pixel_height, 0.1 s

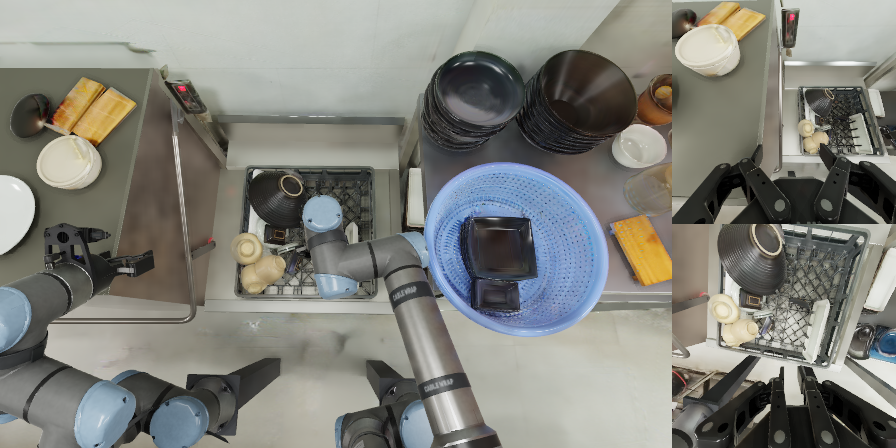R -50 926 187, -6 100 -7, 98 7 18, 24. L -444 709 146, -1 88 47, 100 1 1, 88. Camera 1268, -1 96 29, 100 1 0

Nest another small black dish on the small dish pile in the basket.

R306256240508527493501
